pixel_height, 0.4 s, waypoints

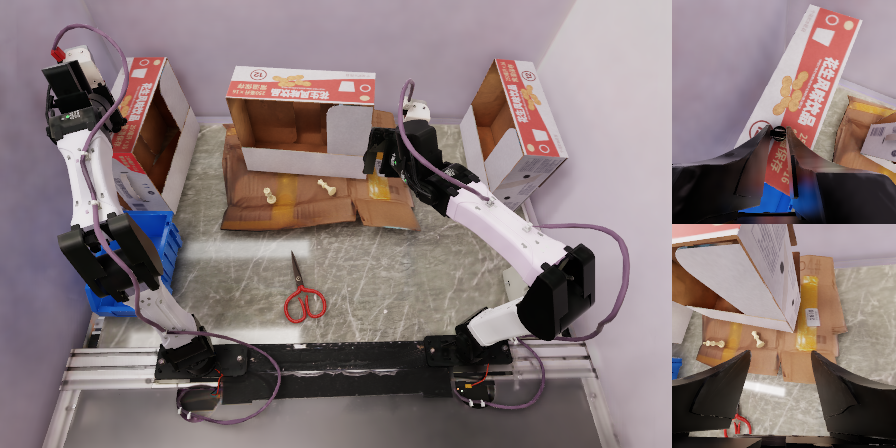R 134 684 582, -22 45 87, 97 20 14, 83. L -482 642 641, -36 50 79, 91 0 41, 23. Camera 943, 3 86 50, 100 -4 0

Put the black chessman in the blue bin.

R384156259 L100108337497501498477
